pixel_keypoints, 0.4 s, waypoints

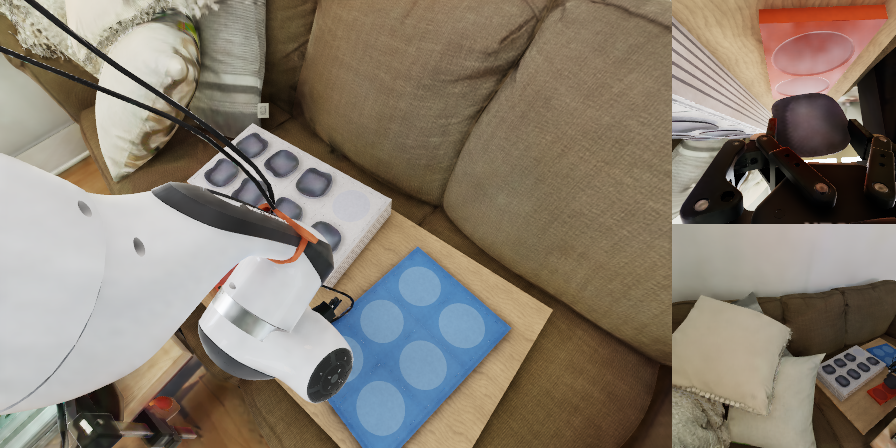R -190 105 669, -54 -19 82, -72 60 -34, 72. Camera 880, -11 -50 -86

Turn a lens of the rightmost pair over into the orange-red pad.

R420615510408566496388594518
